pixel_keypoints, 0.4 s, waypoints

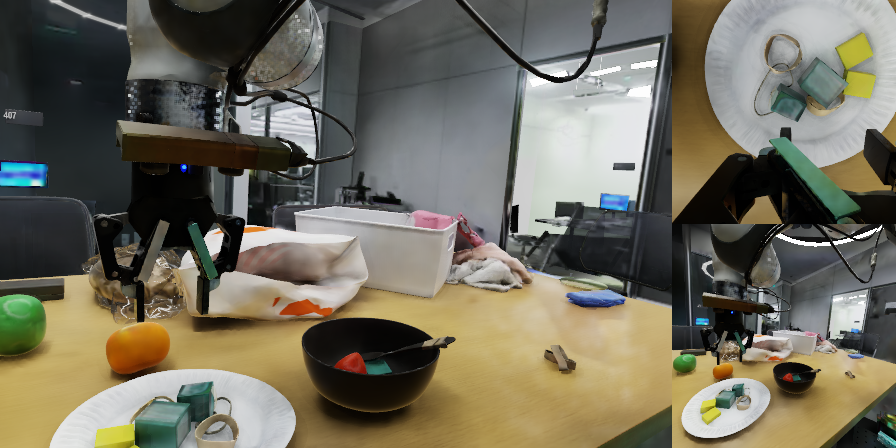R -167 85 435, -6 99 12, -84 1 -54, 54. Camera 279, 6 -99 -13

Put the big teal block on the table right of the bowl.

R329553448368737408288731496
